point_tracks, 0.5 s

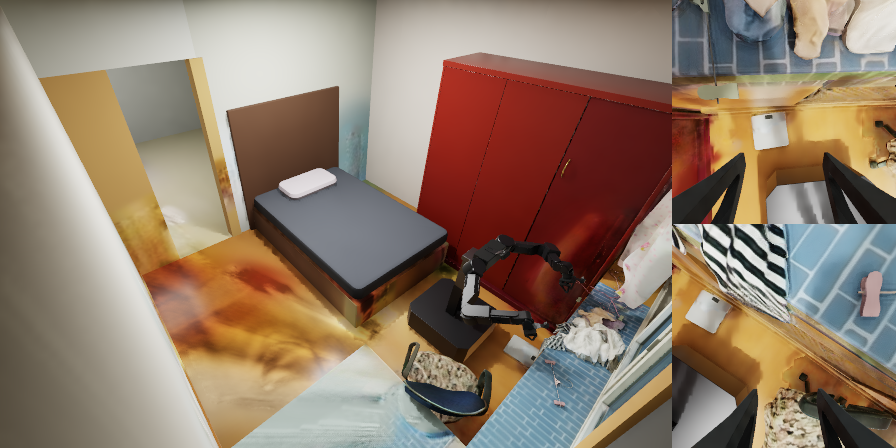R 1206 690 2021, 45 78 43, -28 58 -76, 46. L 1629 460 2298, 22 96 19, -80 29 -52, 61. Base. Camera 1852, 0 -79 -61
0: (527.8, 323.2, 1.969)
1: (530.8, 331.5, 2.046)
2: (532.6, 340.5, 1.996)
10: (567.0, 273.8, 2.275)
11: (566.0, 292.0, 2.277)
12: (571.0, 287.4, 2.319)
base: (0.000, 0.000, 0.000)

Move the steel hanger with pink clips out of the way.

0: (527.8, 323.2, 1.970)
1: (530.8, 331.5, 2.046)
2: (532.6, 340.4, 1.996)
10: (567.0, 273.9, 2.275)
11: (566.0, 292.0, 2.277)
12: (571.0, 287.5, 2.319)
base: (0.024, -0.004, -0.003)
